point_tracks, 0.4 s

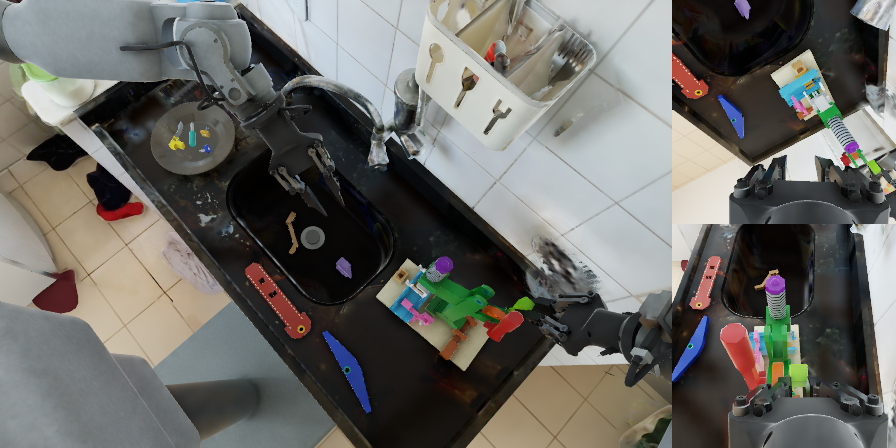R 304 135 655, -37 -2 93, 67 -70 25, 18. L -7 -30 649, 52 72 47, 85 -48 -22, 33. Camera 1080, 0 -34 -94
0: (594.9, 326.4, 0.543)
1: (516.9, 316.1, 0.650)
2: (529.8, 298.7, 0.659)
10: (288.7, 145.2, 0.594)
11: (345.9, 197.2, 0.643)
12: (317.7, 213.3, 0.655)

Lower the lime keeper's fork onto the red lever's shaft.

0: (591.0, 327.4, 0.551)
1: (517.5, 312.8, 0.660)
2: (524.3, 303.7, 0.665)
10: (288.8, 145.1, 0.594)
11: (346.0, 197.2, 0.643)
12: (317.6, 213.4, 0.655)
